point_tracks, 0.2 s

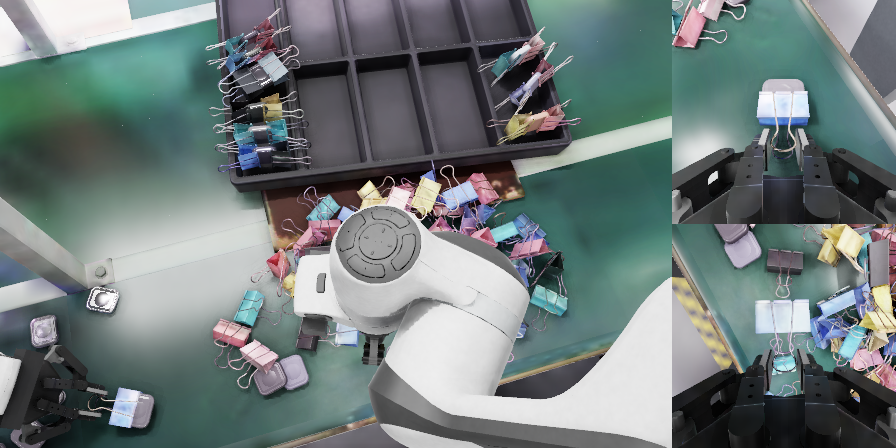R 53 131 789, 6 35 93, 9 -93 35, 23. L -354 256 857, 56 38 74, -16 92 -35, 22. Camera 936, 0 -37 -93
0: (376.7, 301.9, 0.677)
1: (375.2, 338.8, 0.782)
2: (377.4, 307.0, 0.797)
10: (9.8, 387.2, 0.769)
11: (85.6, 416.9, 0.850)
12: (94.6, 386.8, 0.864)

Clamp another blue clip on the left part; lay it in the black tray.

0: (349.5, 326.1, 0.669)
1: (344.2, 350.2, 0.779)
2: (346.1, 334.9, 0.786)
10: (9.9, 387.2, 0.769)
11: (88.1, 408.9, 0.854)
12: (92.3, 394.7, 0.861)
